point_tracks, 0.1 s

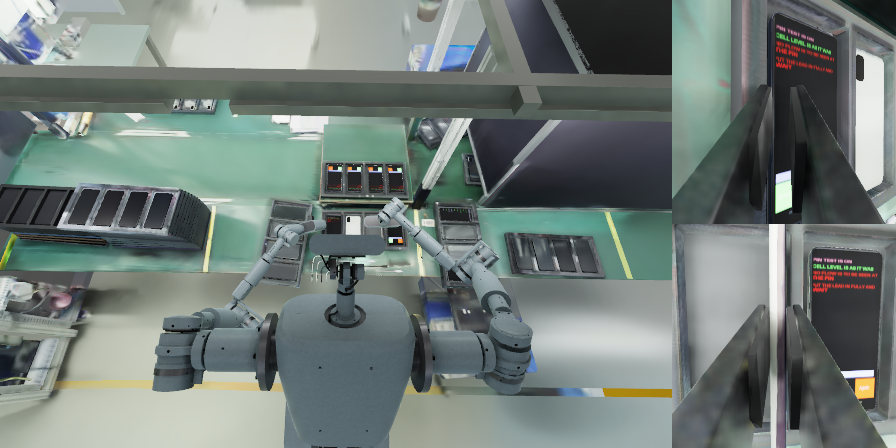R 218 2 1410, 13 8 99, 99 -5 -12, 8. L -59 12 1442, 54 -5 84, 82 -22 -53, 9. Camera 1359, 1 -42 -91
0: (382.9, 222.2, 1.291)
1: (379.2, 224.5, 1.412)
2: (385.3, 224.3, 1.408)
10: (308.6, 228.0, 1.341)
11: (326.3, 225.8, 1.434)
12: (321.5, 227.1, 1.450)

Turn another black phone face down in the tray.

0: (383.7, 221.8, 1.287)
1: (378.8, 224.1, 1.407)
2: (383.0, 224.1, 1.406)
10: (308.7, 228.1, 1.342)
11: (326.1, 226.1, 1.436)
12: (321.1, 227.5, 1.451)
